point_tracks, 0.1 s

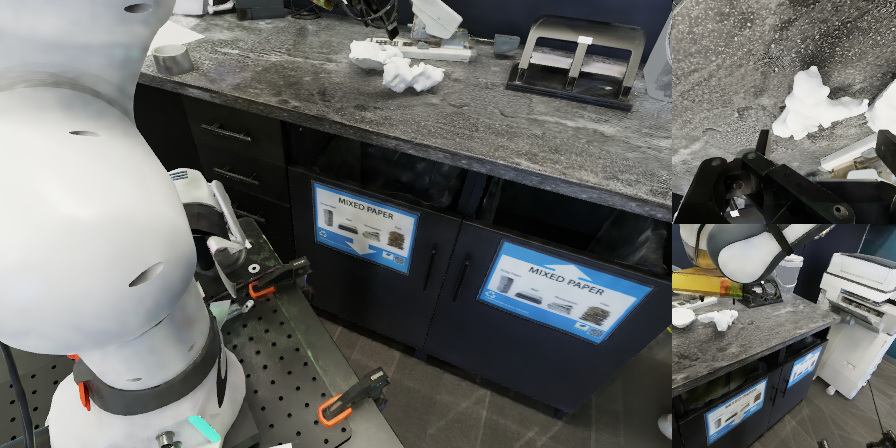R 95 -394 805, 47 45 76, -47 -60 65, 88. Camera 436, 0 -71 -70
0: (357.1, -23.6, 0.714)
1: (397.4, 38.7, 0.770)
2: (368.5, 24.0, 0.840)

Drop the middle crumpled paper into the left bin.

0: (350.5, 17.7, 0.757)
1: (396.1, 66.0, 0.813)
2: (368.7, 48.6, 0.881)
